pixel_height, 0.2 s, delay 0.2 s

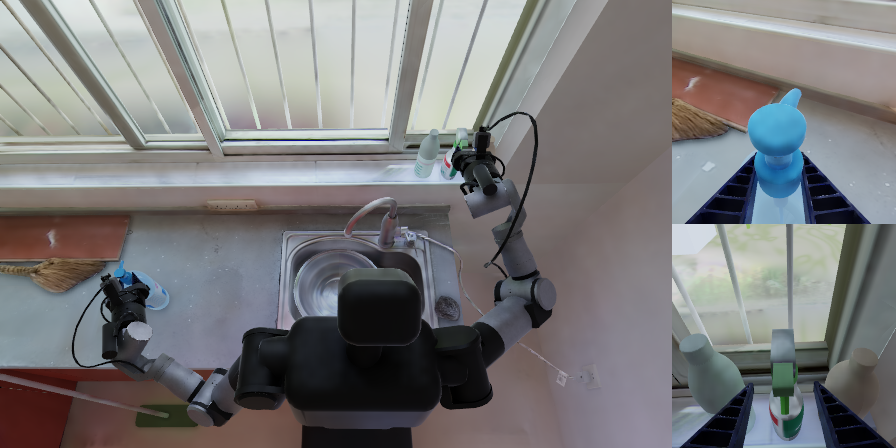R 386 1001 776, 1 36 93, 100 1 -1, 51. L -681 1189 425, -42 33 85, 90 0 44, 34. Camera 1575, -2 89 45, 100 2 0

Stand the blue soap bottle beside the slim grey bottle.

R456166606493479502509 L124273416499502499466
